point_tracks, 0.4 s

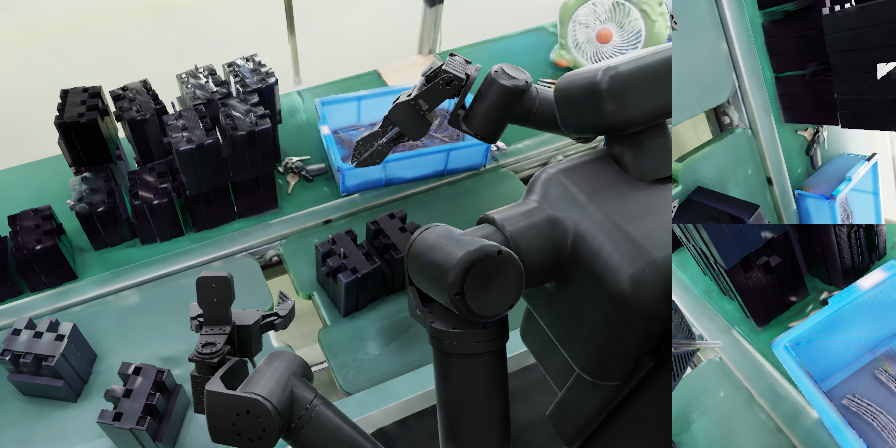R 46 -130 1185, -65 50 57, 70 68 21, 5. L -150 121 1023, 1 -28 96, 100 -2 -1, 108. Camera 1031, 0 -63 -78
0: (402.6, 123.0, 1.116)
1: (355.0, 154.4, 1.182)
2: (363.6, 163.2, 1.187)
10: (237.0, 325.5, 0.907)
11: (285.9, 293.8, 1.022)
12: (211.6, 295.0, 1.023)

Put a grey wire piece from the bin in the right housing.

0: (429.8, 132.7, 1.105)
1: (379.7, 170.1, 1.152)
2: (385.6, 178.1, 1.147)
